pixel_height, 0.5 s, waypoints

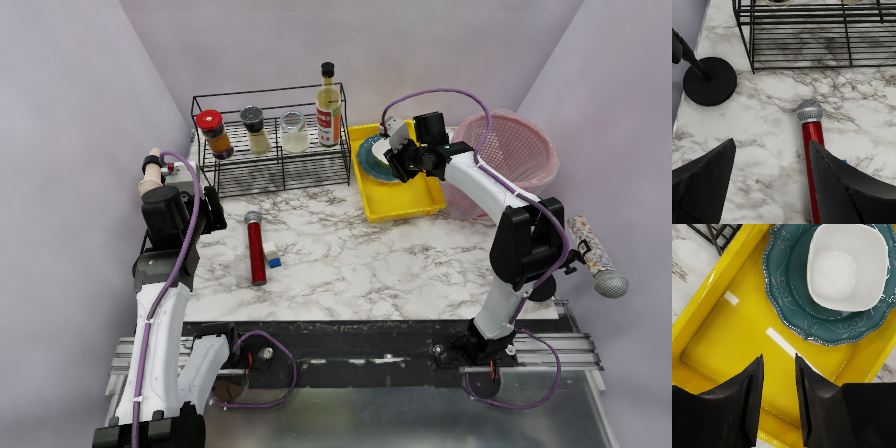R 176 709 584, -40 71 58, 68 -19 70, 28. L -302 623 394, -12 44 89, 99 0 13, 59. Camera 852, 0 87 49, 100 0 0

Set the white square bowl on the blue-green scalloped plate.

R402166173510501503501 L206209230500500500501
